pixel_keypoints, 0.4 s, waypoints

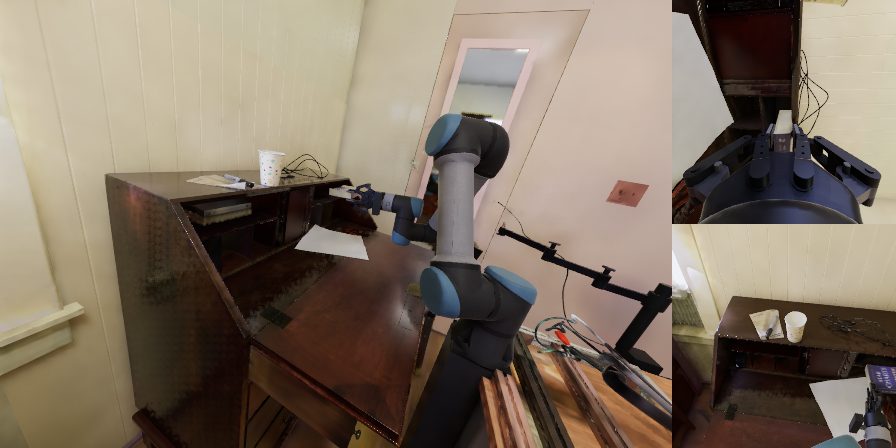R 65 -124 1024, -88 -21 43, 9 -95 -29, 28. Camera 422, 17 -93 -32

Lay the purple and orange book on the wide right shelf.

R543473530518468524518462532
